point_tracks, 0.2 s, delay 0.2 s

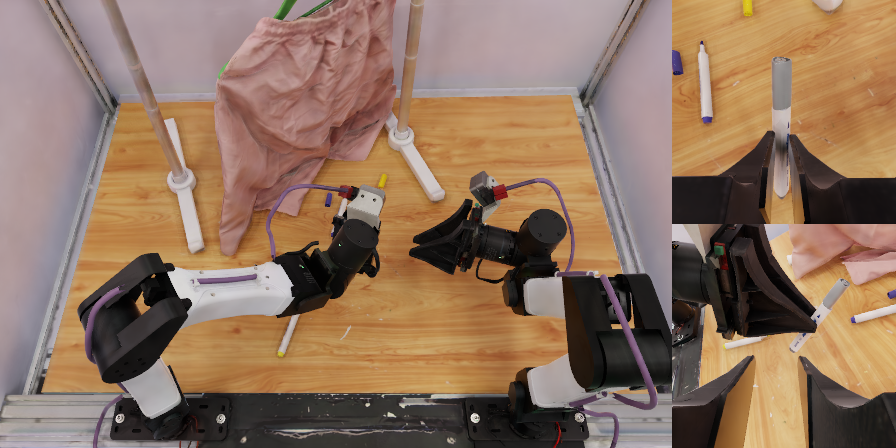R 144 33 914, -96 -24 13, 25 -57 78, 34. L 56 27 977, 39 -48 79, 91 32 -25, 12. Camera 979, -3 -50 -86
0: (490.0, 260.7, 0.898)
1: (417.9, 253.2, 0.892)
2: (421.8, 234.3, 0.935)
10: (342.1, 274.9, 0.883)
11: (374.9, 241.4, 0.973)
12: (358.8, 235.7, 0.981)

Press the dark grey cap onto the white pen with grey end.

0: (492.3, 259.0, 0.895)
1: (420.0, 249.3, 0.891)
2: (424.9, 229.9, 0.932)
10: (334.0, 266.0, 0.897)
11: (357.8, 253.6, 1.008)
12: (348.0, 250.4, 1.012)
